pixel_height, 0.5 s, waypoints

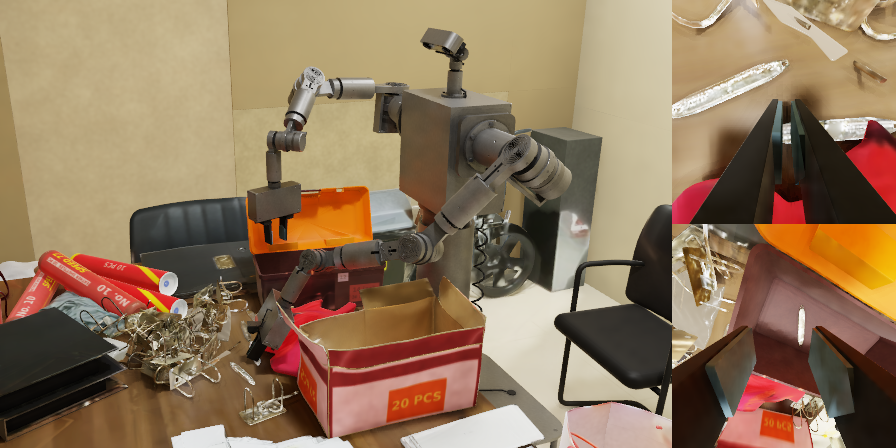R -171 731 1896, 0 100 0, 77 0 63, 41. L -203 912 1560, -50 86 -9, -18 0 98, 5. Camera 934, 0 34 94, 100 0 0

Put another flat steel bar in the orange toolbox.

R276237203500500500499 L261356021497461506499
